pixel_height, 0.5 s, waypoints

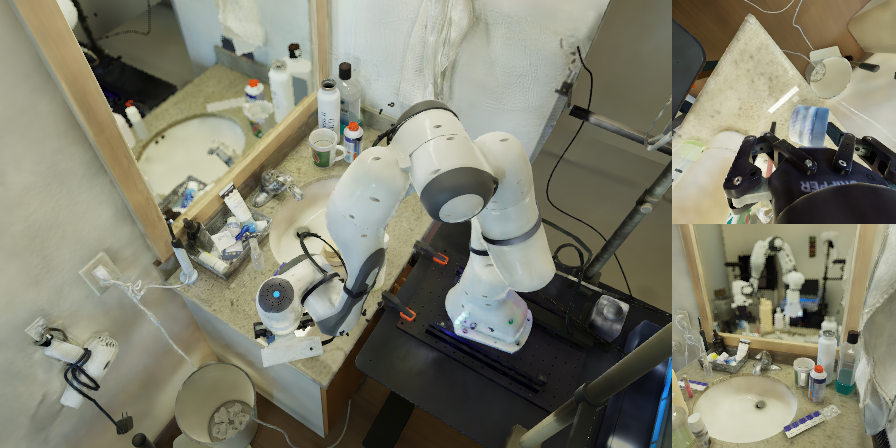R -129 1148 495, -4 98 20, -97 1 -22, 88. Camera 1193, 0 81 59, 100 0 0

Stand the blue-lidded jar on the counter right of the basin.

R293329048500500500501
